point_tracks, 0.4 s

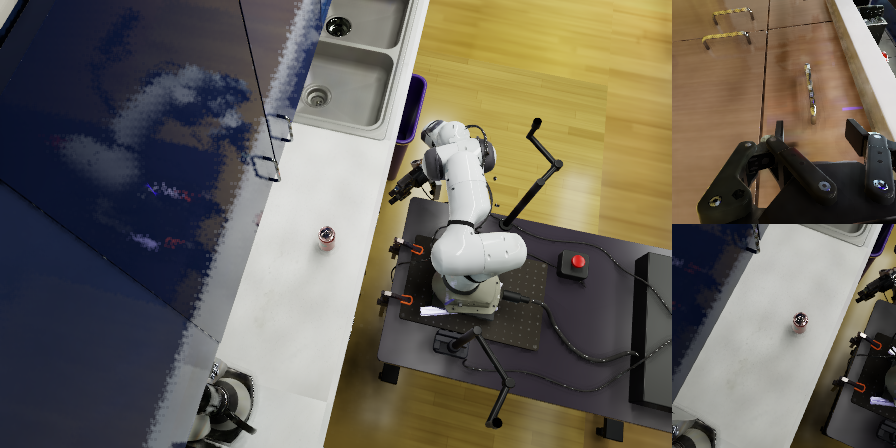R 213 -98 2014, -77 61 -18, -9 -39 -92, 68. Camera 1711, 0 -37 -93
0: (414.3, 180.1, 2.035)
1: (391.0, 203.3, 2.054)
2: (391.2, 193.5, 1.973)

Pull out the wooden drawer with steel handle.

0: (410.4, 183.2, 2.031)
1: (386.9, 204.3, 2.032)
2: (387.3, 198.6, 1.984)
